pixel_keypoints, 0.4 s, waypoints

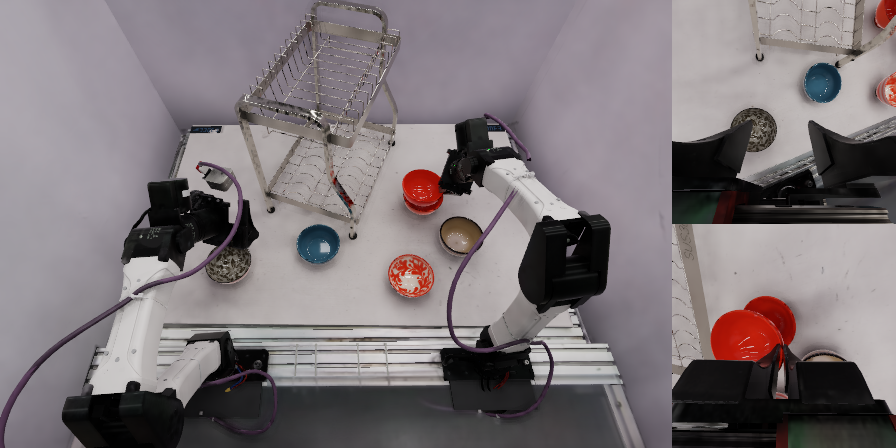R 288 -96 900, 2 -5 100, 95 32 -1, 5. L -223 10 769, 36 -23 91, 93 18 -32, 85. Camera 856, -3 -51 -86

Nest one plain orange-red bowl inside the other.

R626436503609436502615440502 L365529500
